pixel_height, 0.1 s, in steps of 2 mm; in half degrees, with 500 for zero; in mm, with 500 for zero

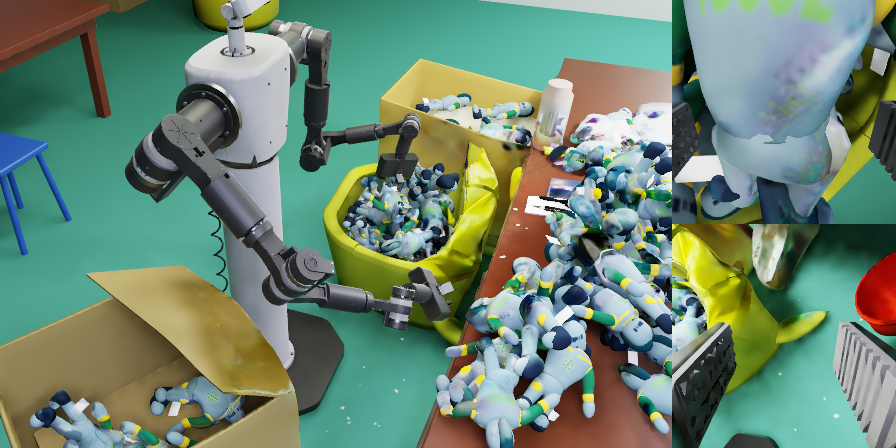R 304 1277 1506, 49 59 64, 37 53 -76, 46. L 196 1326 2169, -23 97 1, -88 -20 -43, 80. Camera 1767, 0 56 83, 100 0 0

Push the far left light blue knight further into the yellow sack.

R443296245500500500498 L393181239499505501479
